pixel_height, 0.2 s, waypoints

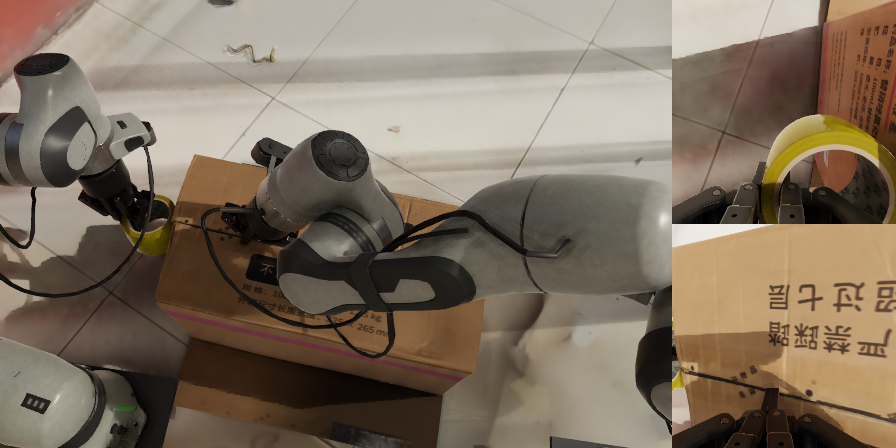R -149 862 363, -43 90 9, 88 44 -19, 0. L -368 920 413, 6 97 -22, 99 -9 -14, 15. Camera 1151, 0 91 41, 100 0 0

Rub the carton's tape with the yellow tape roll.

R251242274499500498501 L134222240500500499485
